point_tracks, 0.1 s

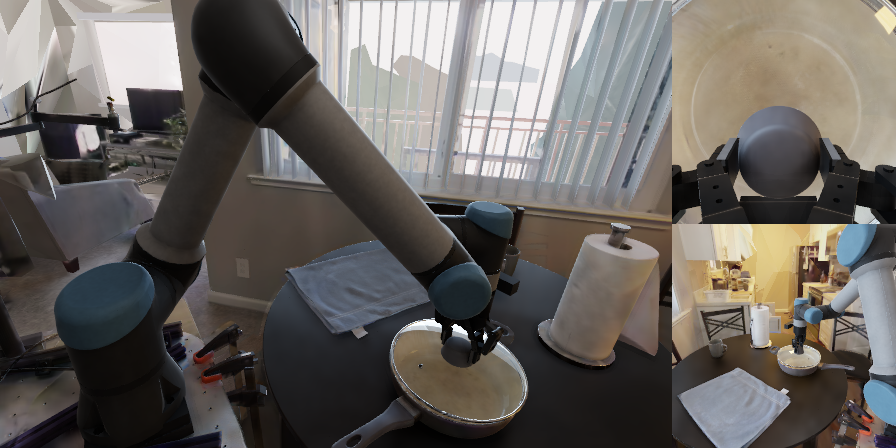R 251 249 684, -3 92 40, 58 34 -74, 53. Camera 613, 3 -92 -40
0: (470.9, 298.0, 0.635)
1: (444.9, 336.3, 0.711)
2: (475.5, 358.4, 0.657)

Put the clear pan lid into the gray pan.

0: (469.4, 299.3, 0.637)
1: (451.3, 343.1, 0.697)
2: (465.0, 353.1, 0.673)
